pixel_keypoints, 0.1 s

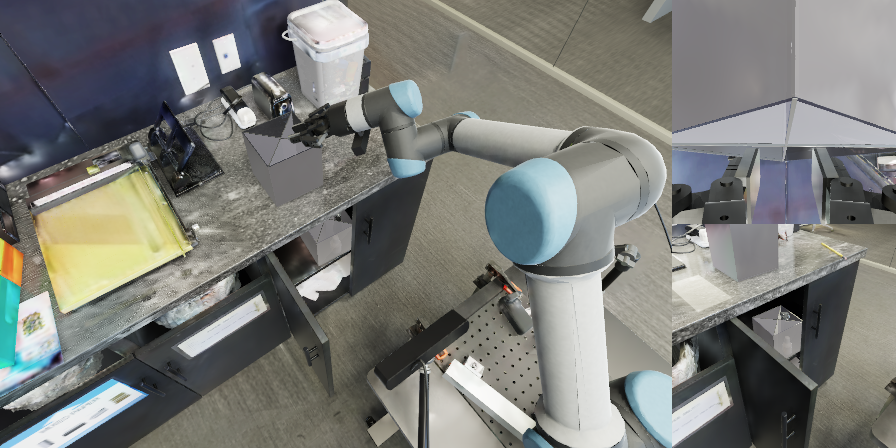R -93 -223 911, -85 12 51, -20 82 -54, 28. Camera 812, -1 -56 -83

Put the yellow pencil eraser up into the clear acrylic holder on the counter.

R521308463479327465478353464
